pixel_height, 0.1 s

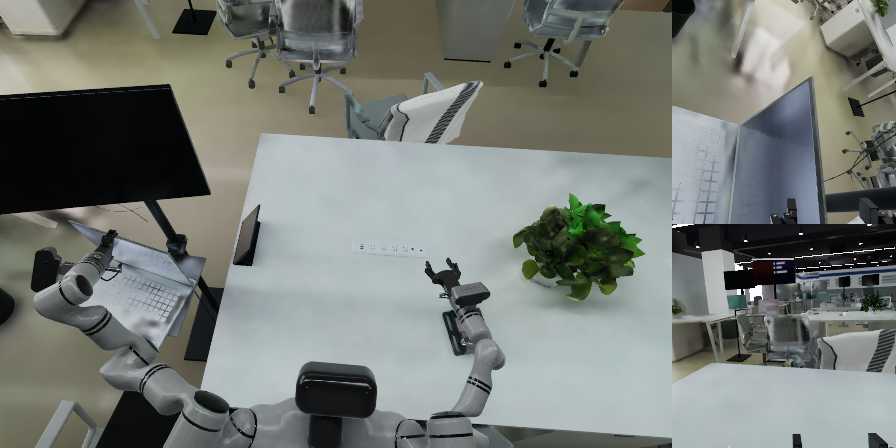R 349 1089 586, -22 26 94, 98 3 21, 64. L -576 929 542, -25 65 71, 25 -67 70, 62. Camera 1321, 2 83 56, 100 -3 0

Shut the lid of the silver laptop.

L112247390500500500501
